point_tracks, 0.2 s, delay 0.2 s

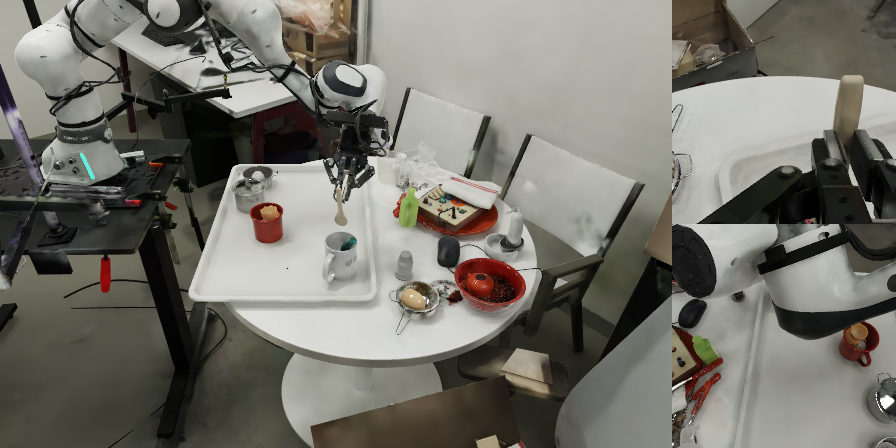R 12 -62 1113, -24 92 -31, -96 -17 23, 12. Camera 828, 0 -81 -59
0: (353.0, 151.8, 1.150)
1: (347.6, 198.3, 1.109)
2: (334.4, 196.1, 1.117)

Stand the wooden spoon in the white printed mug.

0: (353.0, 161.2, 1.171)
1: (345.5, 206.1, 1.127)
2: (337.2, 204.9, 1.133)
